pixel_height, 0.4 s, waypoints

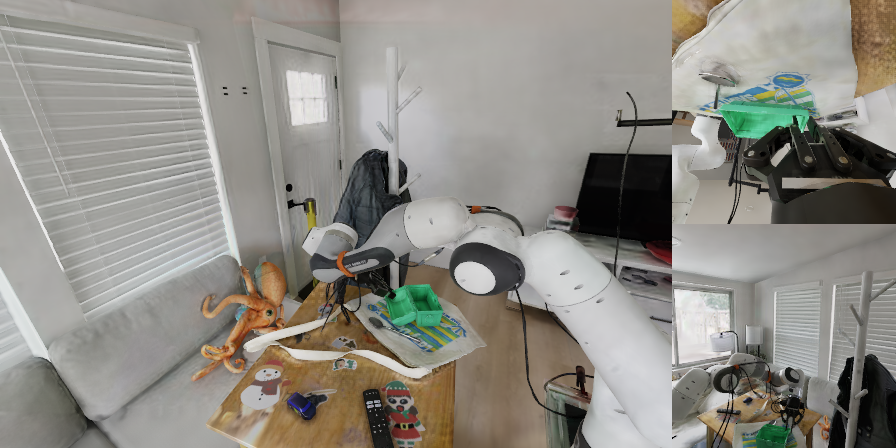R 151 580 817, 76 66 -1, -4 6 100, 24. Camera 619, -2 36 93, 100 6 0

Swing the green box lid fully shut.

R391293039499500501476
